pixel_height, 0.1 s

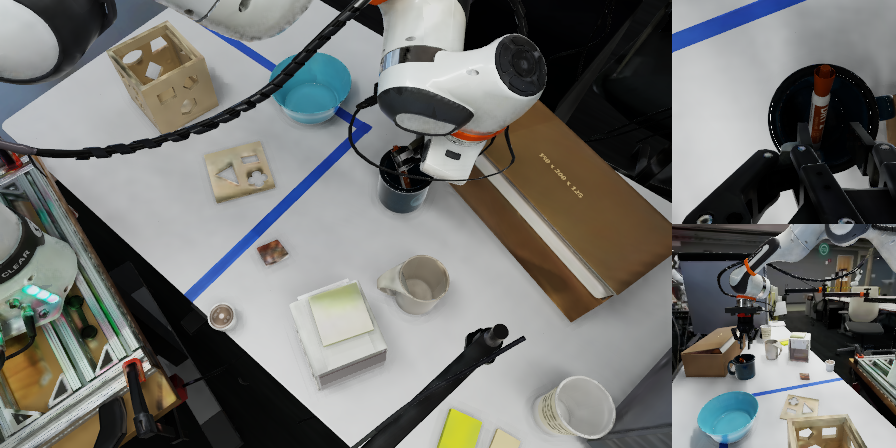R 137 698 485, -18 94 30, 87 1 49, 34. Camera 842, 0 89 46, 100 0 0

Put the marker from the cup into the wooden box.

R411163122499503499499
